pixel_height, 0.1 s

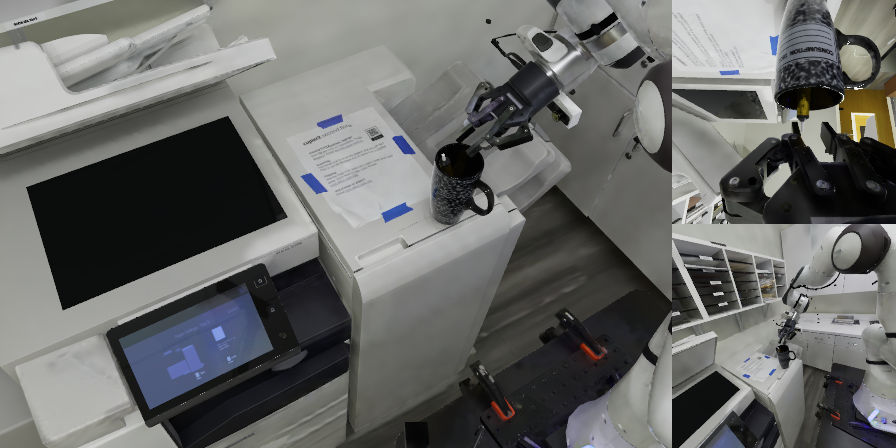R 226 774 719, -73 57 -37, 47 2 -88, 31. Camera 955, 0 82 58, 100 0 0

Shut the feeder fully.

R480128209499500496499
